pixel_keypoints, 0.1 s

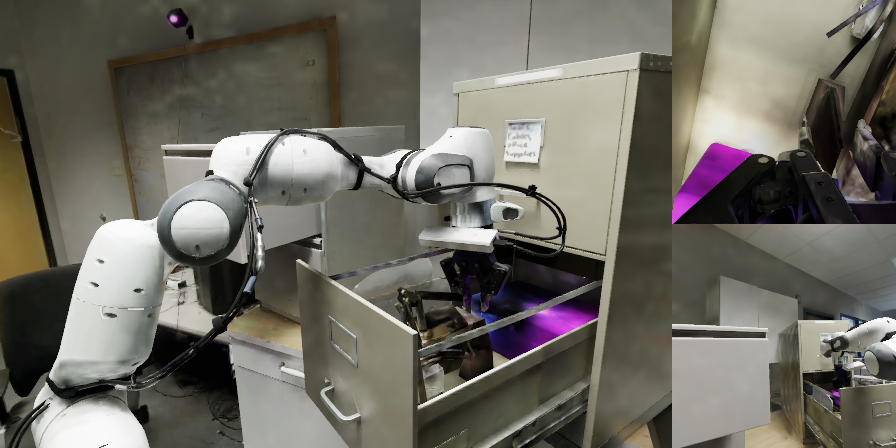R 280 160 778, 13 97 22, -72 -6 69, 29. Camera 674, -4 -97 -23

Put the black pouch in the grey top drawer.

R632537508644625511623619505
